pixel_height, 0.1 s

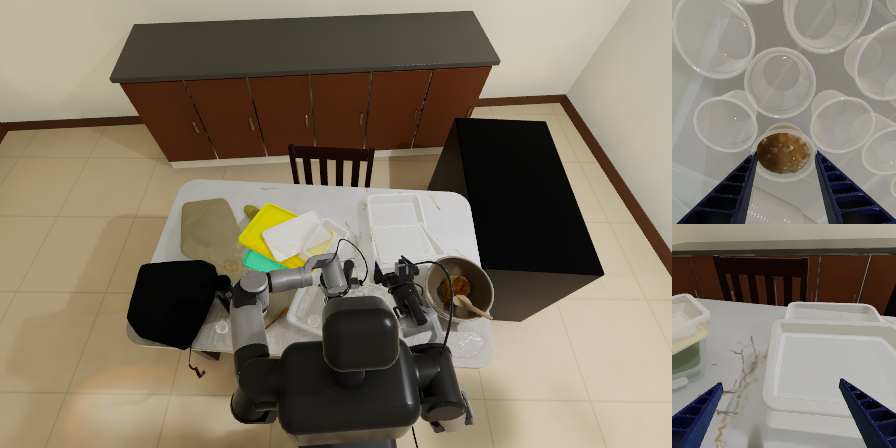R 205 1157 542, -23 25 94, 97 2 23, 103. L -24 1291 429, 0 100 0, 25 0 -97, 52. Camera 1330, 0 85 52, 100 0 0

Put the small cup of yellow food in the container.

L330300036500500500515
